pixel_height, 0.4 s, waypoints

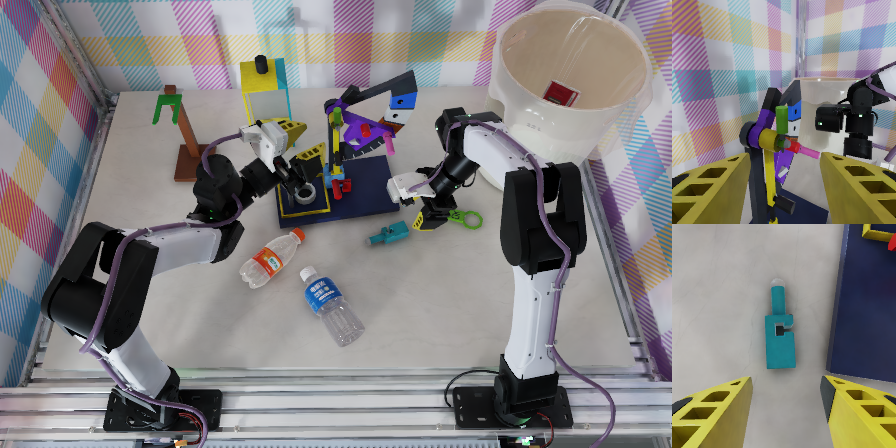R 146 885 536, -48 87 -15, -32 -2 95, 50. L -52 681 565, 77 -15 62, 63 0 -78, 50. Camera 948, -1 87 50, 100 1 0

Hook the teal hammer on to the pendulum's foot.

R412215062498501500499 L311139267500499500501
